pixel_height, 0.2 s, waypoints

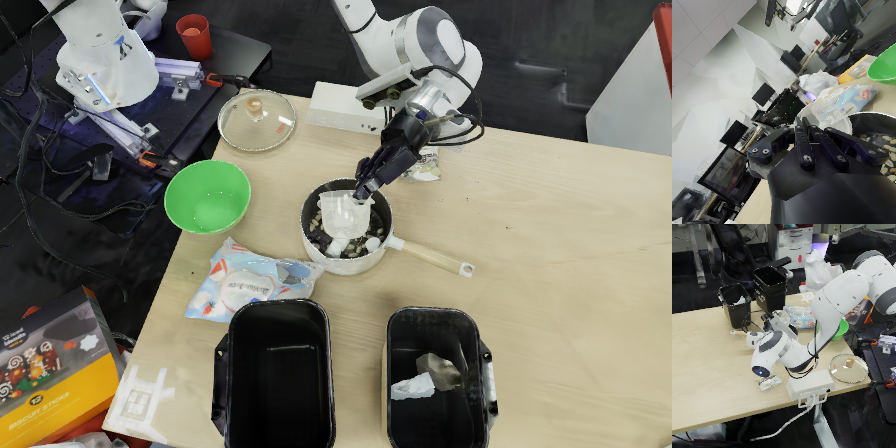R 34 584 346, -58 2 -82, -50 78 37, 8. Camera 765, 0 89 45, 100 0 0

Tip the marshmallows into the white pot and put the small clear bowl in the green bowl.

R363197181501498503492
